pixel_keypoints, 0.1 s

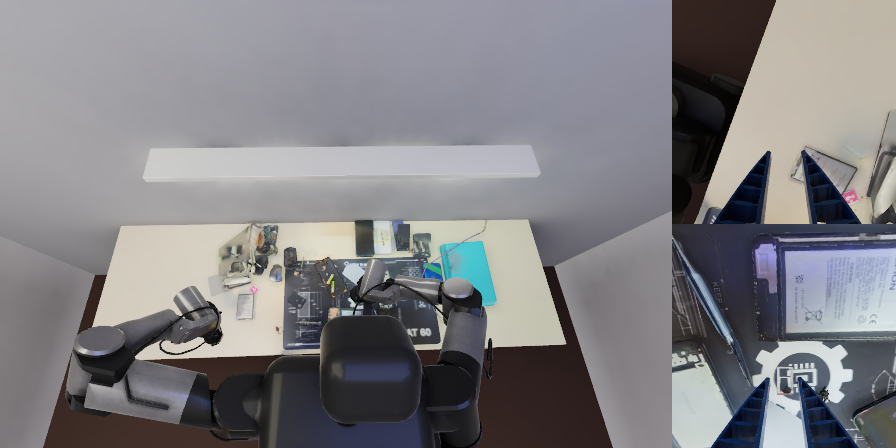R 111 291 1254, -1 42 91, -100 -3 1, 24. L -409 360 1089, -17 48 86, -45 -81 37, 26. Camera 1272, 2 -42 -91

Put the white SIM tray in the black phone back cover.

R531601502535611502520611502 L375645500379646502383668498
